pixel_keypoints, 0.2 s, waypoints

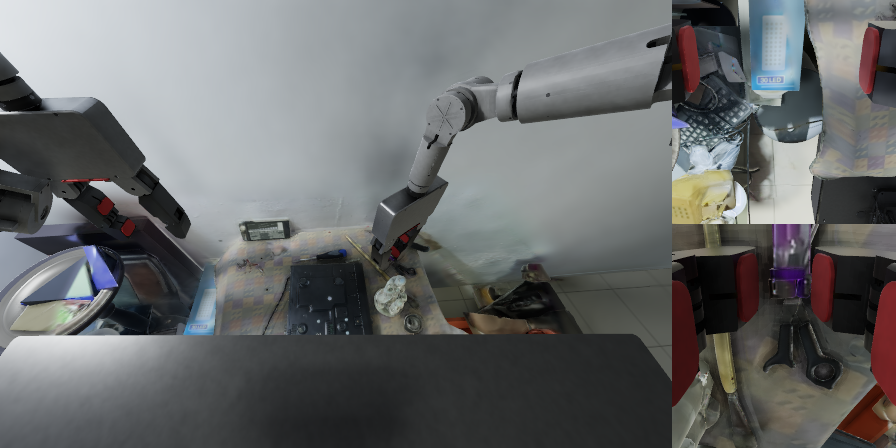R 163 106 707, -2 61 79, 81 -45 37, 45. L -428 14 538, 1 62 78, 100 -1 0, 106. Base. Head 0 52. Camera 637, 1 -61 -79

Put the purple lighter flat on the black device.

R561518502545558505559544499 L281454500346508500293509500 B500500500 E500500
